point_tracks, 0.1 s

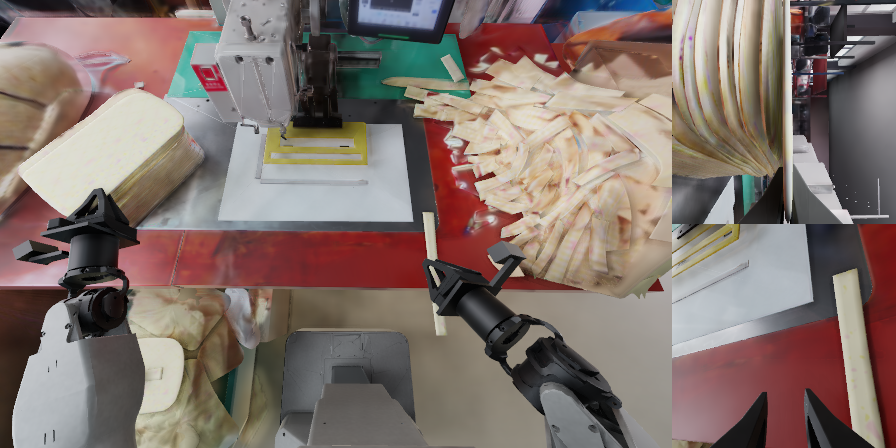R 181 77 439, -32 -48 81, 87 19 46, 23. L -427 -53 428, -27 -90 34, 1 -36 -93, 3. Camera 516, 0 -35 -94
0: (488.3, 317.2, 0.341)
1: (425.4, 264.0, 0.429)
2: (441.1, 266.7, 0.449)
10: (95.1, 257.7, 0.387)
11: (94.1, 191.7, 0.417)
12: (105.8, 197.7, 0.438)

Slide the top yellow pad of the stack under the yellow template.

0: (487.0, 311.8, 0.342)
1: (422.4, 257.3, 0.421)
2: (437.5, 261.1, 0.447)
10: (91.0, 261.2, 0.373)
11: (92.3, 192.8, 0.405)
12: (103.0, 198.1, 0.423)
